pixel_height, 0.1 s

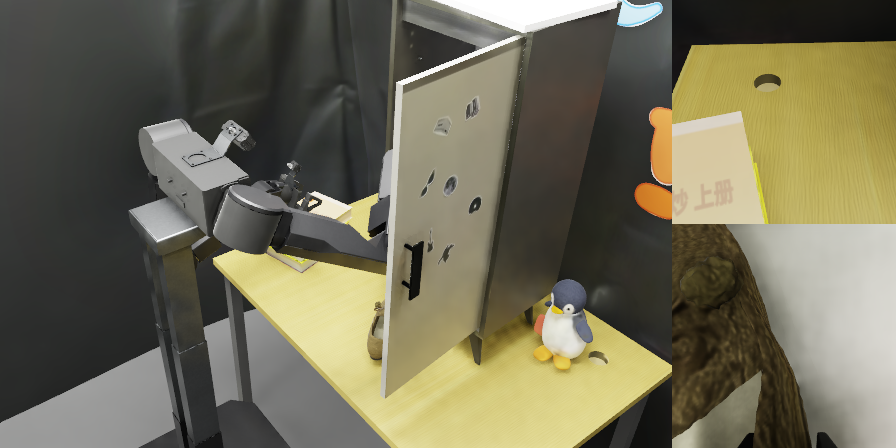R 292 972 1583, 50 80 33, 19 27 -94, 21. L -82 1114 1787, 74 37 56, 59 2 -81, 99. Camera 1394, 0 56 83, 100 0 0

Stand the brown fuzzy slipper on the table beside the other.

R444189425500500499479 L309195280500500500499
